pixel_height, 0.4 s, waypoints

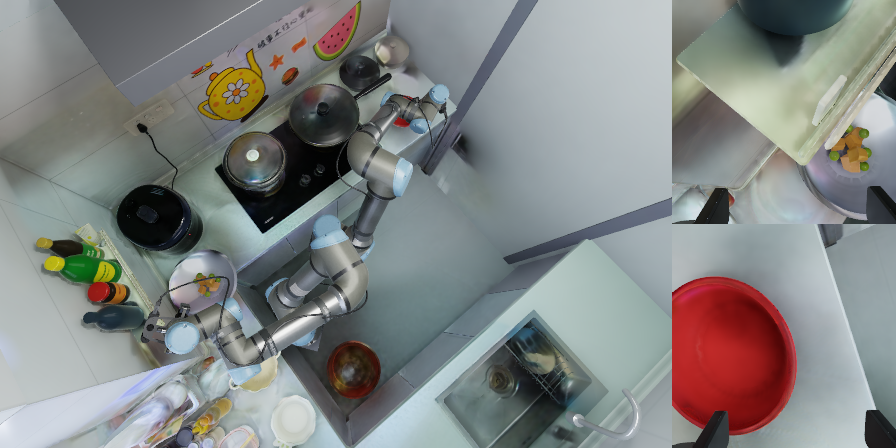R 376 1438 921, -8 97 24, 31 25 -91, 87. L -522 1150 -28, -48 87 9, 21 2 98, 87. Camera 1582, 0 96 27, 100 0 0

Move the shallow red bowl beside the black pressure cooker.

R410124052500501500500
